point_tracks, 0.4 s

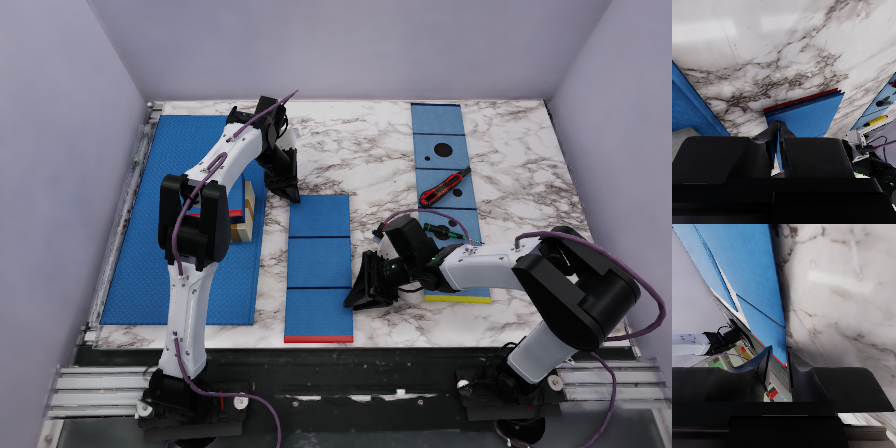R 40 163 859, -73 33 60, 68 37 63, 21. L -99 -68 972, 37 36 86, 93 -15 -33, 0. Camera 851, 0 -49 -87
0: (401.2, 287.2, 0.787)
1: (348.2, 298.0, 0.846)
2: (361.0, 302.9, 0.872)
10: (269.7, 172.2, 0.869)
11: (298.6, 194.8, 0.969)
12: (291.2, 196.3, 0.976)

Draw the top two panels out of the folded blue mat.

0: (413.2, 289.1, 0.782)
1: (358.8, 301.0, 0.839)
2: (371.4, 305.6, 0.866)
10: (269.2, 173.6, 0.873)
11: (297.6, 197.0, 0.972)
12: (290.1, 198.5, 0.979)
